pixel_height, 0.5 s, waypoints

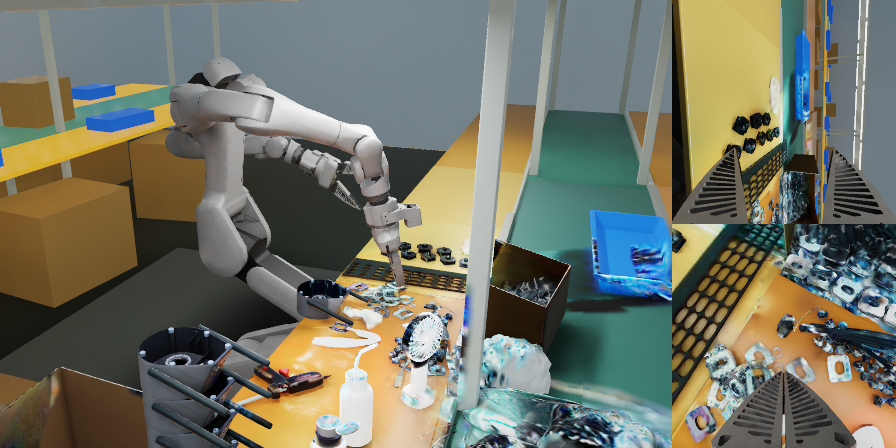R 171 733 1556, 25 97 4, 17 0 -98, 0. L 100 621 2020, 87 38 -31, 35 -93 -14, 119. Camera 813, 0 34 94, 100 0 0

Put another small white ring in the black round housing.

R390277095499500500500
